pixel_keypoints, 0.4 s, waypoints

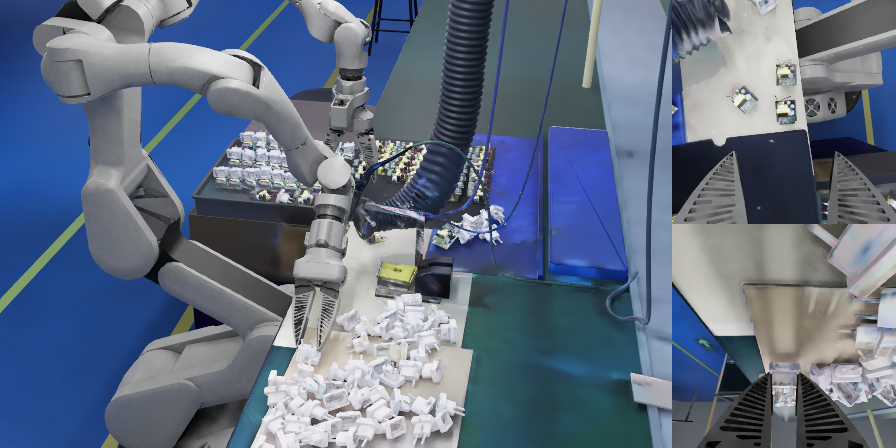R -50 223 1729, -15 92 -35, 98 9 -19, 32. L 31 -119 2213, -2 92 40, -95 -14 27, 119. Camera 1066, 0 -88 -48

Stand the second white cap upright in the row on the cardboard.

R484589501463676500484680502 L514356499485420500542432499
